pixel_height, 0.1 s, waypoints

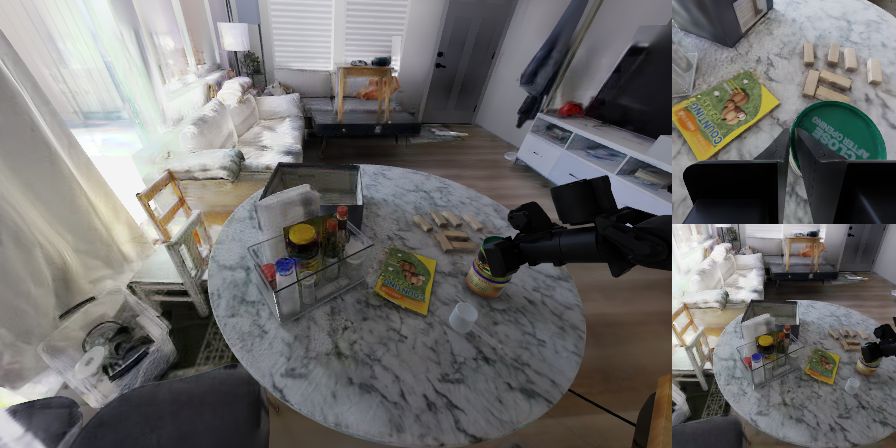R 358 375 397, -29 71 65, 91 0 41, 4. Camera 517, 2 62 79, 100 -3 0

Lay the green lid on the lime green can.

R493250143500500500513
